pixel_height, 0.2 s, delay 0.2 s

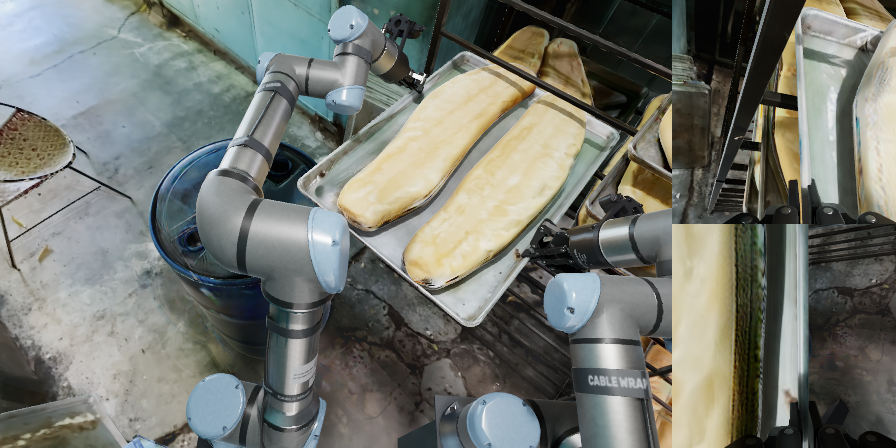R 383 700 359, -34 88 33, 64 47 -61, 9. L 214 702 831, 62 73 28, 69 -33 -65, 8. Camera 1063, 1 85 52, 100 -1 0

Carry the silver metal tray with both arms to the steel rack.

R536248363507500506491 L423086359500500500492
